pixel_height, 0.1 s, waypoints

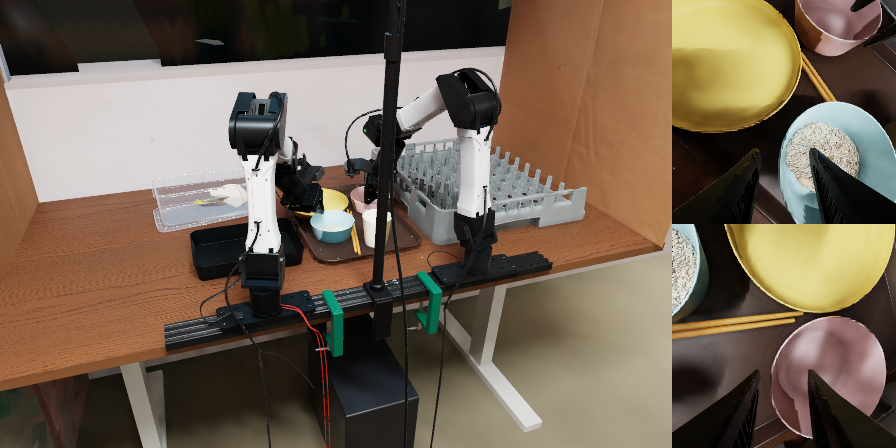R 93 616 1273, -33 92 20, 5 -20 98, 36. L -55 619 1196, 43 77 47, 86 -19 -47, 38. Camera 688, 0 49 87, 100 0 0

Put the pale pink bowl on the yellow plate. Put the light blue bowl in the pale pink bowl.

R370203053498501499499 L315216050497500501499
